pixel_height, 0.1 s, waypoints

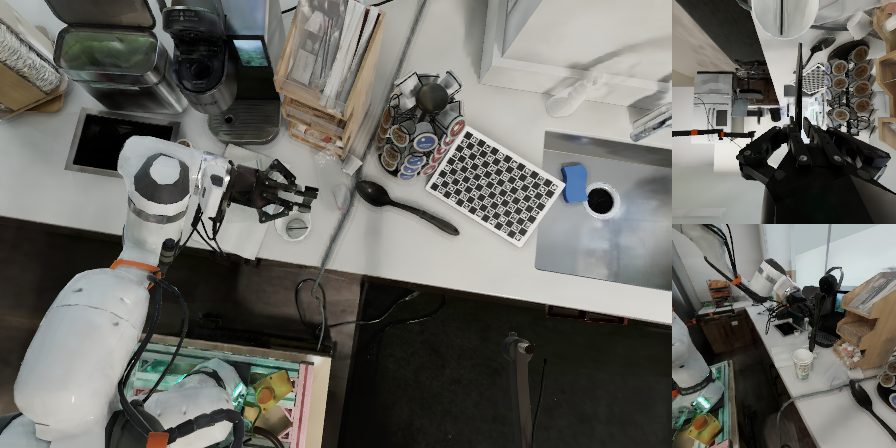R -60 848 193, 91 37 -17, 18 -1 98, 21. Camera 1127, 0 99 17, 100 0 0

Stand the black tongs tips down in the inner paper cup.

R298206274498501493480
